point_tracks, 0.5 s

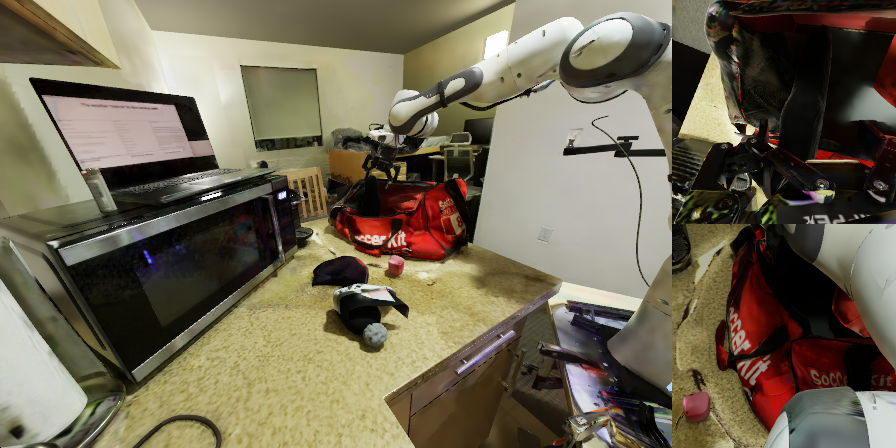R 164 -165 933, -25 83 50, 85 44 -30, 88. Camera 408, -7 -93 -37
0: (385.6, 156.5, 0.873)
1: (363.7, 179.7, 0.949)
2: (386.9, 189.7, 0.917)

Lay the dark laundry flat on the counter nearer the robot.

0: (391.1, 157.4, 0.855)
1: (368.8, 181.2, 0.932)
2: (392.8, 191.1, 0.899)
